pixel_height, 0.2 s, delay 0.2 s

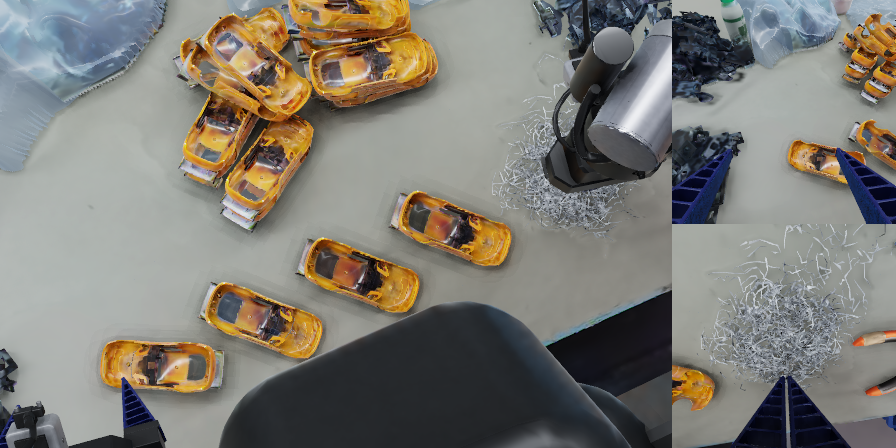R 282 1133 249, 0 100 0, 98 0 21, 5. L -258 1026 10, -22 59 78, 97 2 26, 103. Camera 1180, 0 98 18, 100 0 0

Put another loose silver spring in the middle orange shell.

R513217069500528508495
